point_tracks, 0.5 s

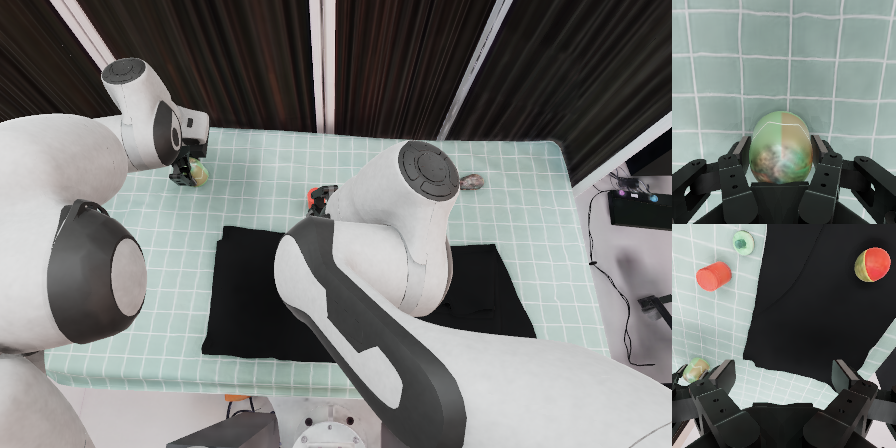R -32 30 669, -37 25 89, 19 96 -19, 85. L -344 -129 936, 0 36 93, 1 93 -36, 53. Camera 864, 1 -36 -93
0: (344.8, 223.7, 0.562)
1: (311.7, 212.1, 0.679)
2: (322.8, 271.7, 0.659)
10: (173.0, 142.0, 0.824)
11: (190.4, 183.6, 0.923)
12: (194.1, 156.6, 0.949)

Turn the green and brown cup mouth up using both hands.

0: (314.8, 225.7, 0.620)
1: (266.5, 204.2, 0.705)
2: (286.3, 257.9, 0.721)
10: (162.3, 132.7, 0.781)
11: (184.6, 169.5, 0.887)
12: (186.4, 156.8, 0.899)
